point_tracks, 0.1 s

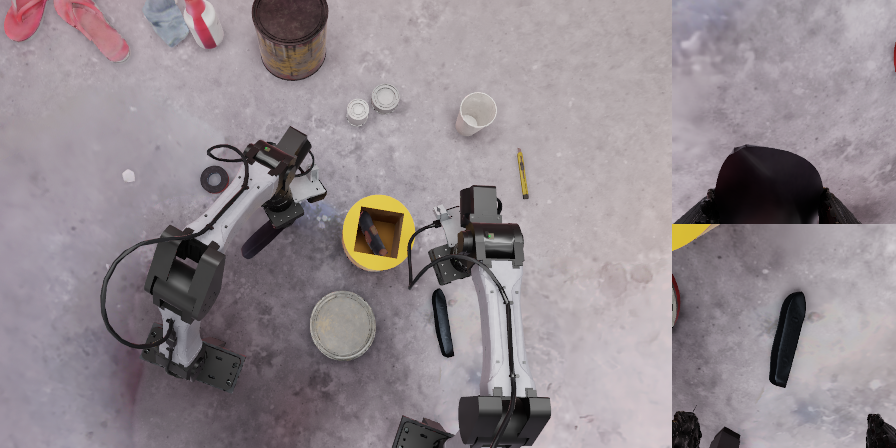R 230 78 977, 0 21 98, 96 -29 6, 62. L -112 -15 1084, 4 38 93, 51 79 -34, 35. Camera 1291, -1 -13 -99
0: (470.7, 254.9, 0.860)
1: (434.4, 270.3, 0.974)
2: (474.2, 257.9, 0.980)
10: (275.7, 192.7, 0.973)
11: (290.1, 227.1, 1.075)
12: (278.0, 206.8, 1.094)

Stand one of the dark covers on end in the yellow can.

0: (462.8, 262.8, 0.957)
1: (434.2, 290.2, 1.060)
2: (471.9, 282.6, 1.064)
10: (296.1, 191.3, 0.917)
11: (318.0, 227.8, 1.013)
12: (312.8, 206.1, 1.035)
